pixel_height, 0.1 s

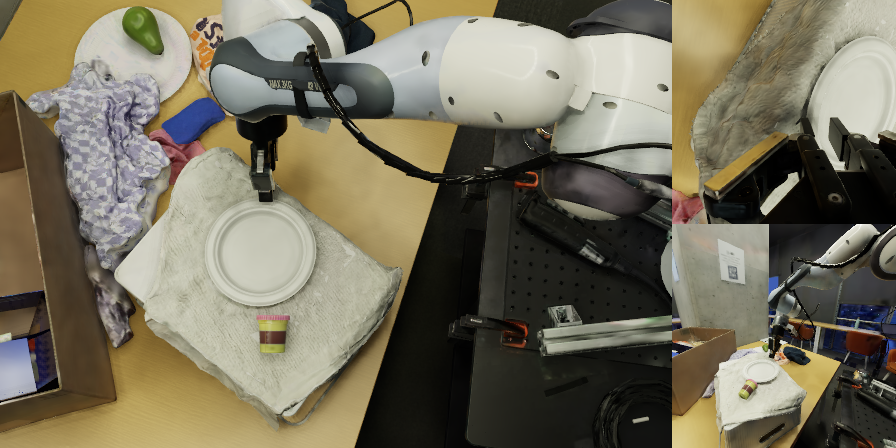R -112 1077 387, -2 85 -53, -1 -53 -85, 22. Camera 1274, 0 96 29, 100 0 0

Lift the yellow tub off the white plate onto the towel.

R263198177500501501501
